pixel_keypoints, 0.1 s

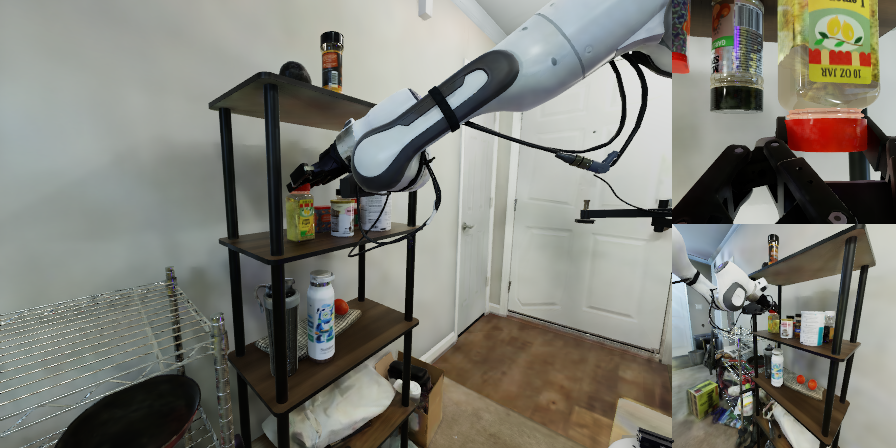R -95 -94 687, -72 37 59, -59 13 -80, 54. Camera 504, 0 -99 -16

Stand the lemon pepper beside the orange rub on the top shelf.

R497395491470432477457432510
